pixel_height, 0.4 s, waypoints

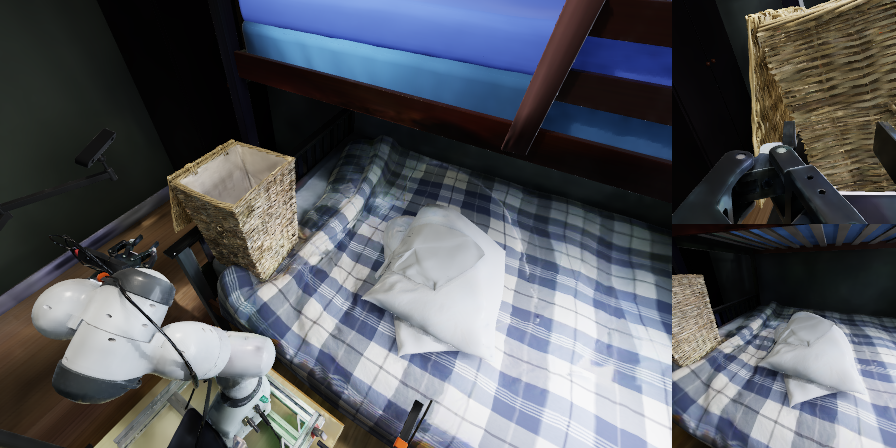R -635 807 693, 26 6 96, 92 28 -27, 55. Camera 1258, 0 72 69, 100 0 0

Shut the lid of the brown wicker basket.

R152226392500505500499
